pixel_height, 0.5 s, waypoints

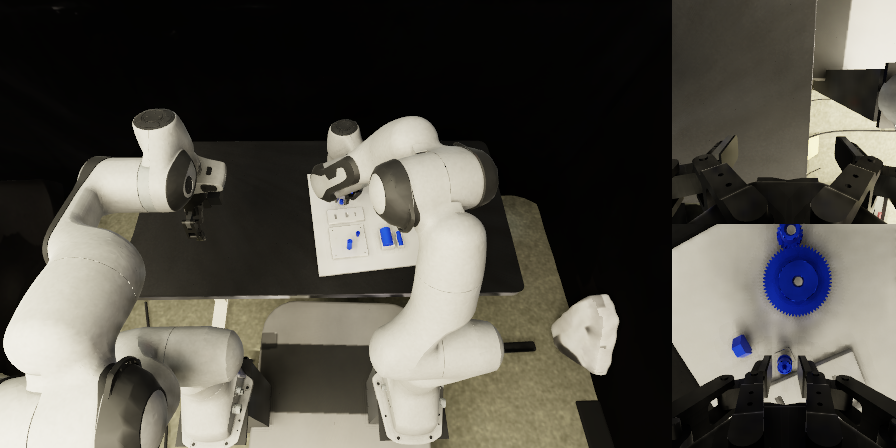R 26 1094 733, 0 100 0, 95 0 -31, 24. L -311 843 497, 0 100 -4, 3 -4 -100, 85. Camera 1140, 1 86 50, 100 -1 0

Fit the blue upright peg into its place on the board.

R341194068500495500500
